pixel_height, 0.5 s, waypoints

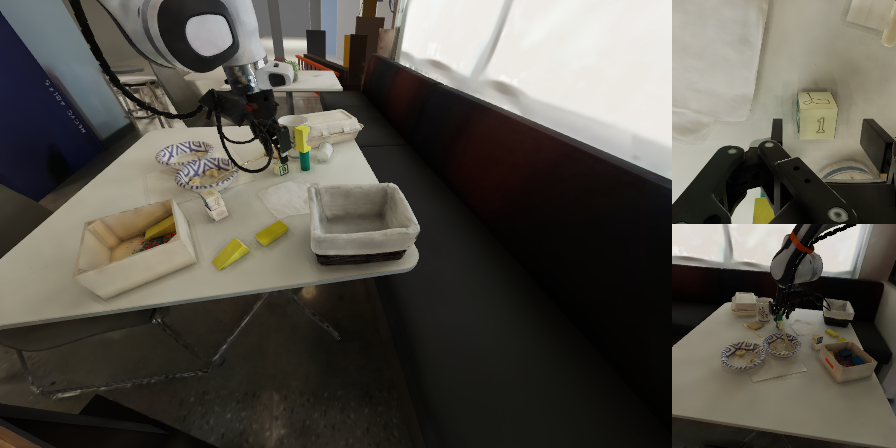R -153 276 547, 11 99 13, -74 -1 67, 61. Camera 329, 2 69 72, 100 -3 0

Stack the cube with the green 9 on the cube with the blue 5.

R281166021500500500499
